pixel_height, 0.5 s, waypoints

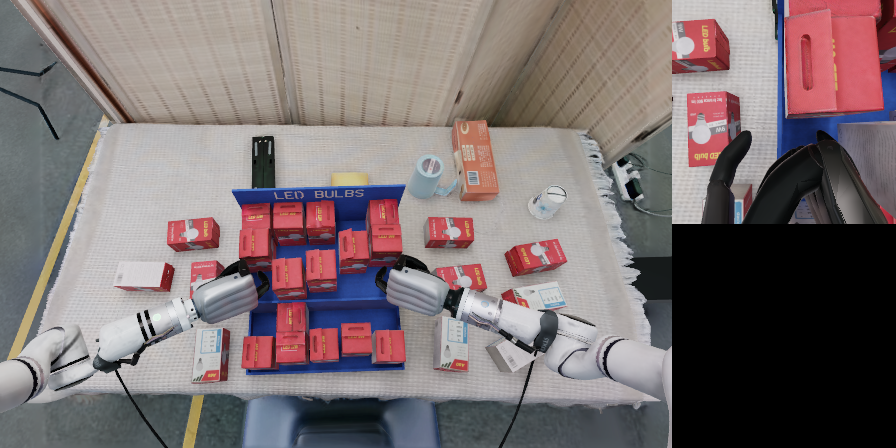R 135 729 214, -1 90 43, -100 1 -3, 59, tips -36 88 125, -48 137 137, -41 83 78, -53 81 63, -67 76 50. L -193 728 201, -1 91 42, 100 0 4, 59, tips 31 84 128, 50 132 142, 41 79 82, 51 81 63, 66 81 50. Camera 872, 0 92 40, 100 0 0

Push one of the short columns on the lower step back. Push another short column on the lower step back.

R404366137500487517497t500500500 L242373139502513484497t500499500i500500500
